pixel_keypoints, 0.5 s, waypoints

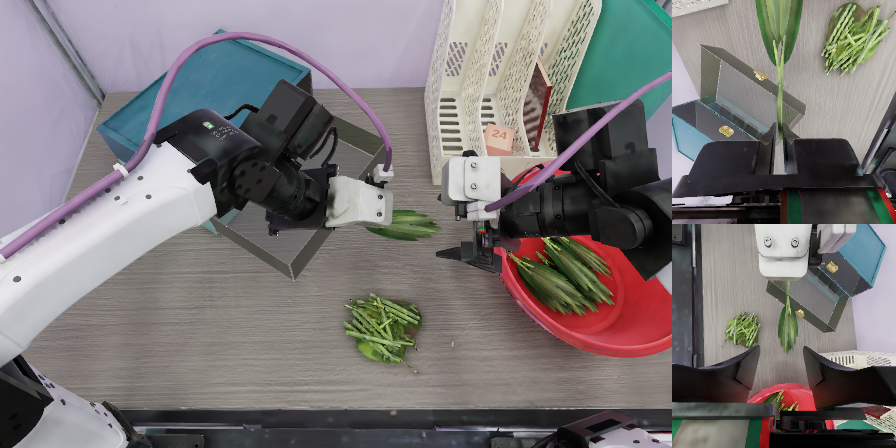R 139 1 535, -79 7 61, 7 -98 20, 71. L -40 -10 605, 41 22 88, -6 97 -22, 7. Camera 707, -2 -50 -86

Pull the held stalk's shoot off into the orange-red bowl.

R711487498608551502611442502 L415452451469498457471476455
